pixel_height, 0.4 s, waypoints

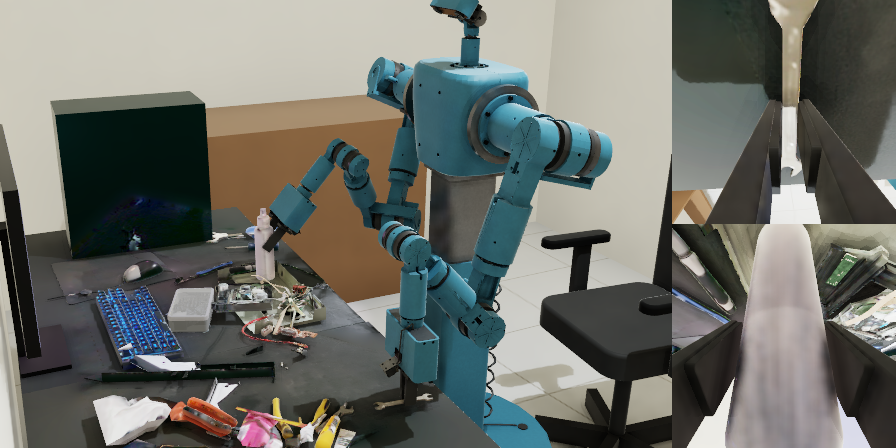R -178 743 1900, -61 76 -23, 35 0 -94, 46. L 137 831 1320, -1 100 -1, -34 0 94, 10. Camera 863, 0 34 94, 100 0 0

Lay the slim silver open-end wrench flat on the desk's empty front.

R267249100501500500454 L412405014501500499490
